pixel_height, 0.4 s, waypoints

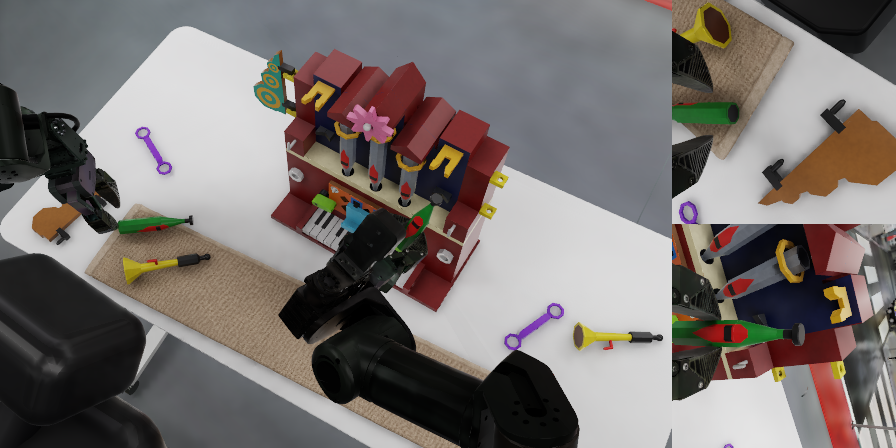R 113 980 538, 57 48 67, 68 18 -71, 24. L -385 1143 659, 26 97 2, -12 1 99, 42. Camera 1204, 0 87 49, 100 0 0

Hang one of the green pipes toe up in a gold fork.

R424215251505479471489 L117215062501500500499
